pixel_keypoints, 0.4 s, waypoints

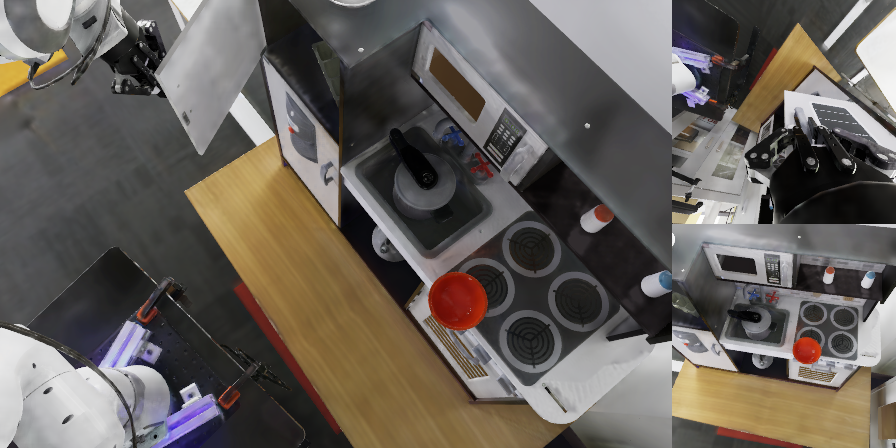R -284 -228 899, 30 35 89, 24 -93 28, 19. Camera 1056, 0 -31 -95

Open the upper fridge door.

R250168526292259522300246515
